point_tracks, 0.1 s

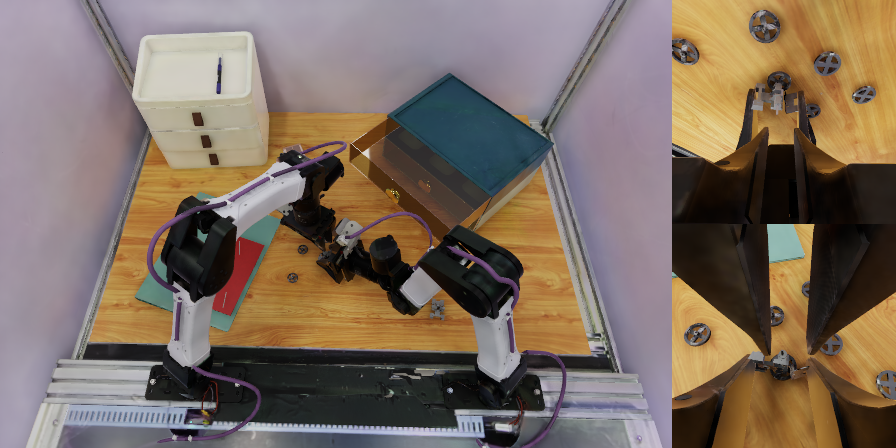R -23 73 1031, -82 -32 47, 52 -74 42, 45. L -30 41 1000, 0 49 87, 53 -74 41, 19. Camera 957, -1 -51 -86
0: (369.9, 273.7, 0.975)
1: (319.0, 265.5, 1.017)
2: (333.6, 244.5, 1.045)
10: (321.0, 215.6, 0.895)
11: (327.4, 235.5, 1.008)
12: (318.1, 248.5, 0.992)

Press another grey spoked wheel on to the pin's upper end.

0: (369.7, 273.3, 0.977)
1: (319.5, 264.4, 1.021)
2: (332.6, 245.3, 1.046)
10: (318.3, 202.6, 0.907)
11: (328.7, 221.5, 1.023)
12: (312.2, 238.4, 1.002)
